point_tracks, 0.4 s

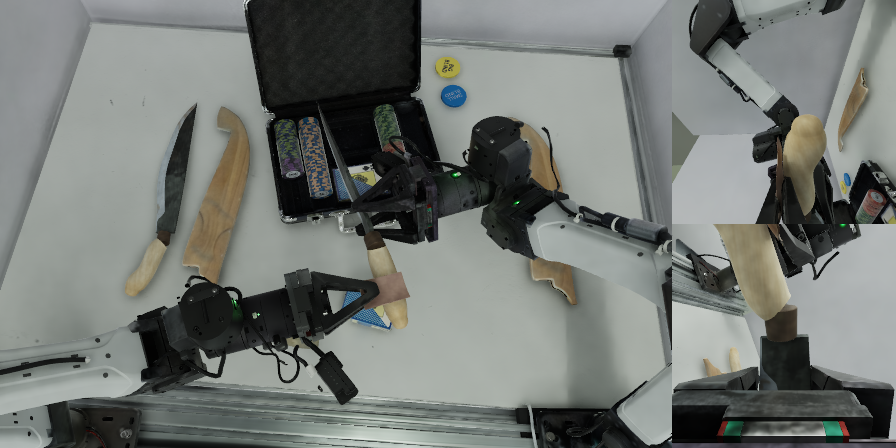R 38 -9 676, -96 27 -5, -16 -69 -71, 41. L 36 79 603, 97 -23 10, -1 34 94, 4. Camera 851, 0 -38 -92
0: (452.2, 192.2, 0.681)
1: (367.8, 232.8, 0.697)
2: (362.0, 200.3, 0.654)
10: (265.8, 318.1, 0.591)
11: (365.9, 294.3, 0.614)
12: (367.3, 289.8, 0.591)

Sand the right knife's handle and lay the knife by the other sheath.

0: (452.2, 192.2, 0.681)
1: (367.1, 229.3, 0.692)
2: (362.7, 204.2, 0.659)
10: (265.1, 324.6, 0.594)
11: (366.8, 313.1, 0.615)
12: (368.6, 309.8, 0.596)
